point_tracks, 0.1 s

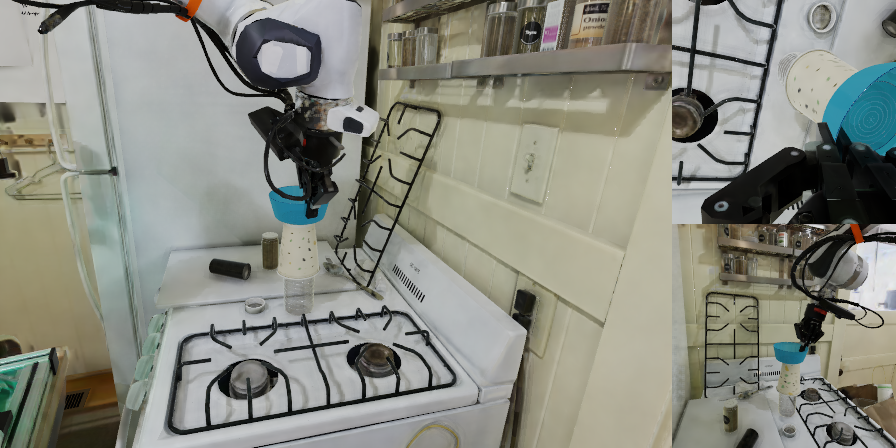R -45 -25 710, -13 82 56, -45 -56 70, 5. Camera 478, 4 -94 -33
0: (318.2, 149.6, 0.642)
1: (314.0, 214.0, 0.701)
2: (308.6, 206.8, 0.718)

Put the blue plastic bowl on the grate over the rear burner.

0: (325.3, 136.6, 0.628)
1: (319.6, 202.8, 0.688)
2: (315.0, 197.1, 0.702)
